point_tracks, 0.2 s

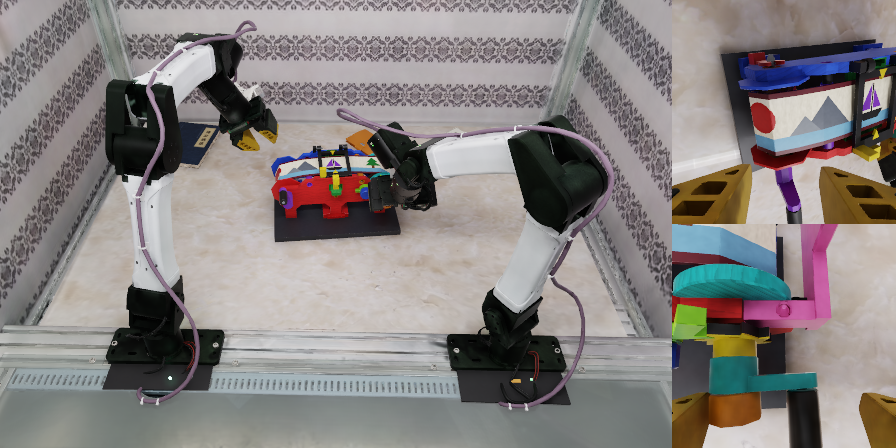R 134 -51 1112, 1 18 98, 100 -9 0, 78. L -151 -171 1108, 47 55 69, 88 -33 -34, 33. Camera 820, 0 -73 -69
0: (406.6, 185.6, 0.994)
1: (376.7, 202.1, 1.111)
2: (423.2, 197.7, 1.112)
10: (229.0, 101.3, 1.026)
11: (274.6, 137.3, 1.099)
12: (253.4, 147.0, 1.117)

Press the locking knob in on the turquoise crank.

0: (408.7, 179.1, 0.959)
1: (375.3, 195.5, 1.075)
2: (423.0, 191.8, 1.079)
10: (229.0, 101.2, 1.026)
11: (274.7, 137.2, 1.099)
12: (253.4, 146.9, 1.117)
